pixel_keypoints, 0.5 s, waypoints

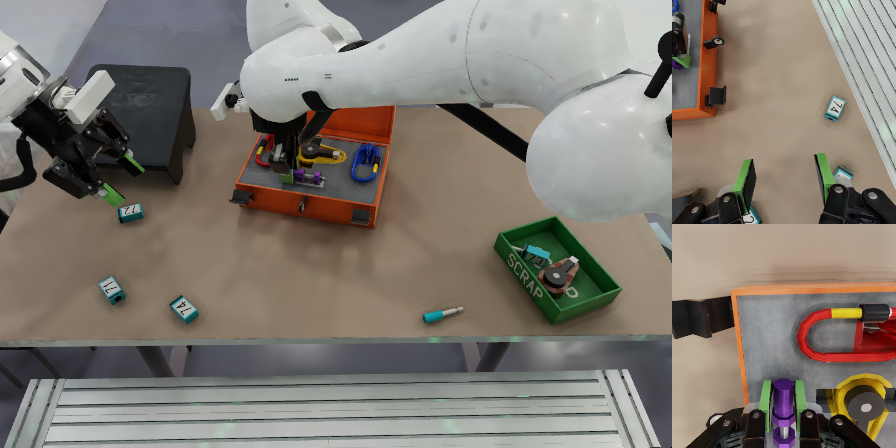R -85 -96 934, -2 66 75, 22 -73 65, 17. L -310 -58 758, 55 63 54, -20 74 -65, 53. Camera 713, 2 -66 -75

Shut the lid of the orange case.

R450342501450436496458409505 L223319496279438495303387499
